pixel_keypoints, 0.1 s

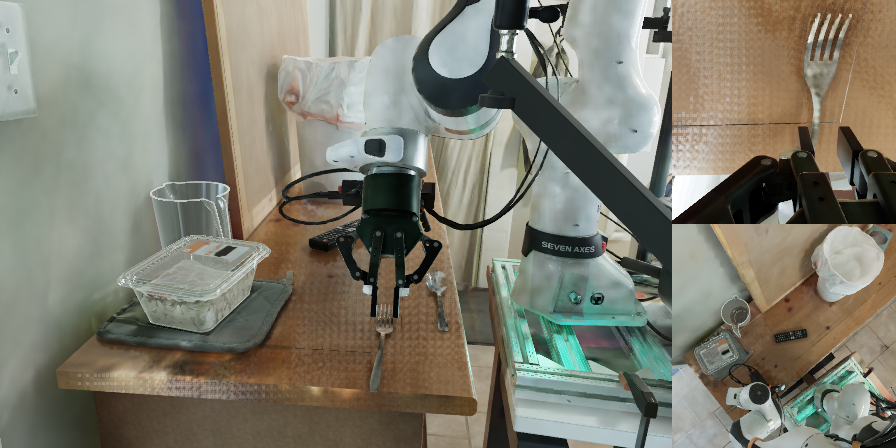R 61 103 715, -7 99 -15, 99 5 -14, 22. Camera 356, 0 -96 -29

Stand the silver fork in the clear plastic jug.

R553488499529629499567633498
